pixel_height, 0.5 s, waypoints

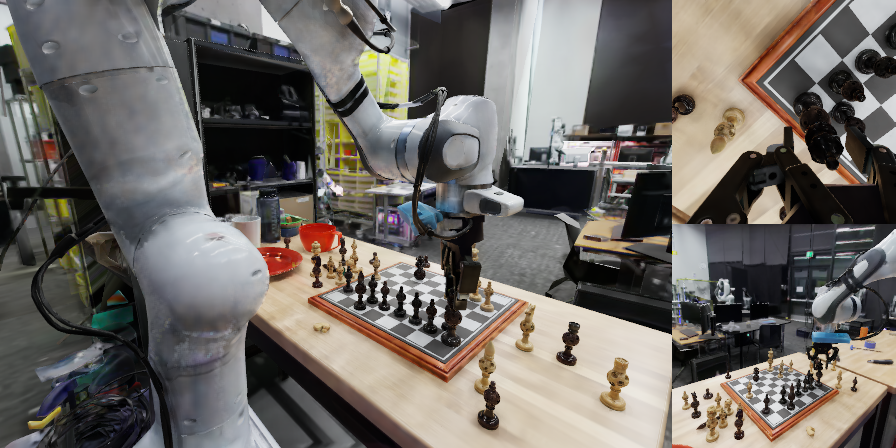R 217 277 543, 1 100 -1, 4 1 100, 46. Camera 387, 0 24 97, 100 0 0

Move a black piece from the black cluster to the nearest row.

R455298110501501501454
